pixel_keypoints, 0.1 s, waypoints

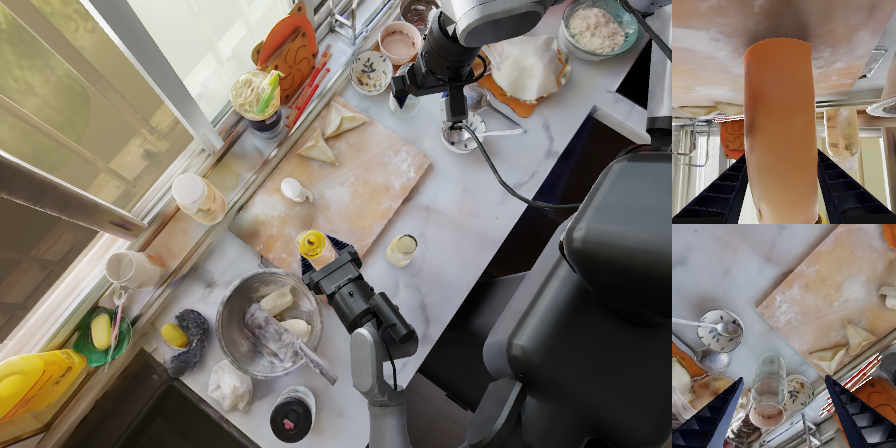R 178 -250 844, -1 28 96, -98 20 -7, 88. L -47 49 934, -47 -58 67, -83 54 -11, 64. Camera 1039, 0 -21 -98

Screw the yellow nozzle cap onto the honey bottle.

R553350490552361502539424484 L508551496494491504513488495
